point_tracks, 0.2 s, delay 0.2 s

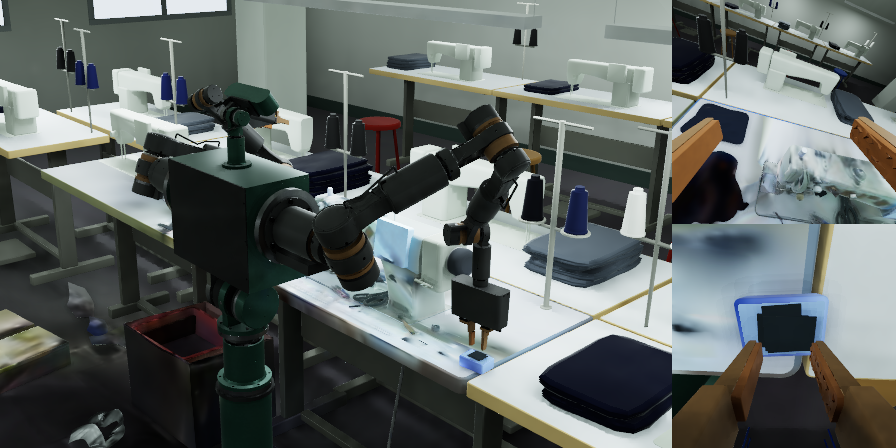R 335 280 1977, 1 95 32, 68 23 -69, 27. L -175 -294 2456, 73 13 67, 68 -6 -73, 72. Camera 982, 0 -94 -33
0: (479.9, 295.6, 1.938)
1: (469.9, 339.0, 1.993)
2: (485.8, 345.5, 1.960)
10: (243.6, 115.2, 2.375)
11: (286.5, 121.6, 2.422)
12: (266.9, 126.2, 2.489)

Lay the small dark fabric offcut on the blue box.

0: (428.2, 274.1, 2.052)
1: (418.6, 317.9, 2.096)
2: (432.7, 322.9, 2.063)
10: (243.6, 115.1, 2.375)
11: (286.5, 121.6, 2.422)
12: (266.8, 126.3, 2.489)
